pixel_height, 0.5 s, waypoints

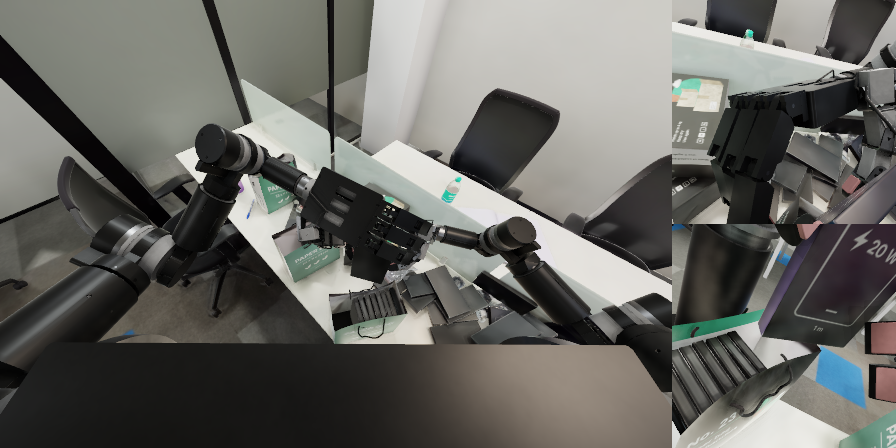R 118 564 285, -68 -30 -67, -68 60 42, 69, tips -37 88 159, 5 173 196, -23 183 161, -21 201 132. L 71 455 297, 19 83 -53, -98 11 -18, 103, tips -30 -94 162, 21 -203 203, 17 -228 178, 16 -246 147. Base. Camera 947, 0 80 59, 100 0 0

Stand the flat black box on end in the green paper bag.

R379263383500500500499t501499502i501500500m500500500r500500500 L366237493500500500469t498500499i482518487m461535478r463535480 B500500500
